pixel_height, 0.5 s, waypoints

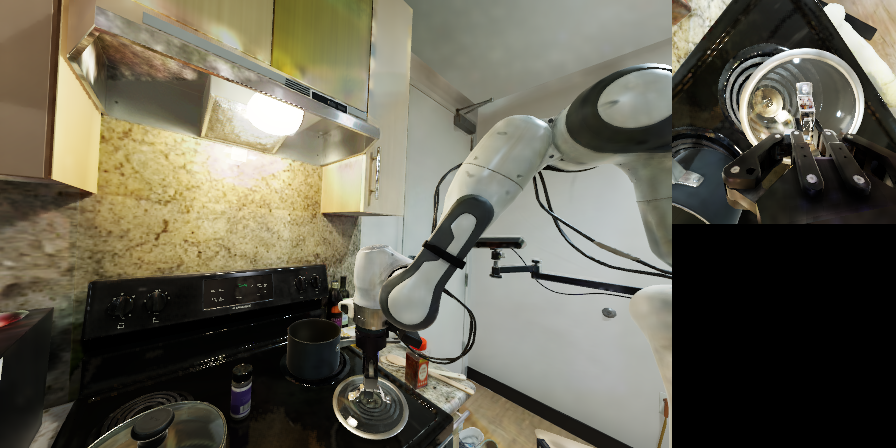R 96 386 544, 3 100 8, -9 8 -99, 18. Camera 520, 0 -1 100, 100 -5 0

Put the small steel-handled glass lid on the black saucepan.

R356330251501500501482
